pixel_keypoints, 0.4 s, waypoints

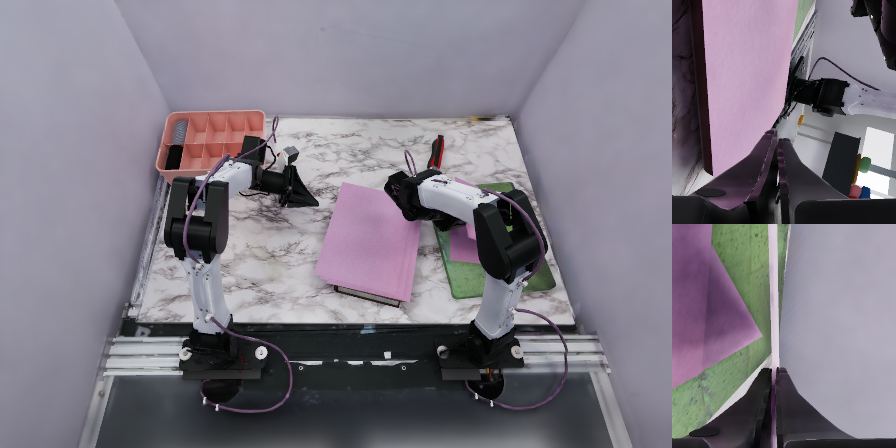R 337 -15 959, 81 -6 58, 46 -55 -70, 3. L -58 -61 976, 93 15 32, 35 -50 -79, 0. Camera 946, 1 -49 -87

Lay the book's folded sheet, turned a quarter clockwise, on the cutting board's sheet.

R604497496634496487638490492 L428456508474466515472472515
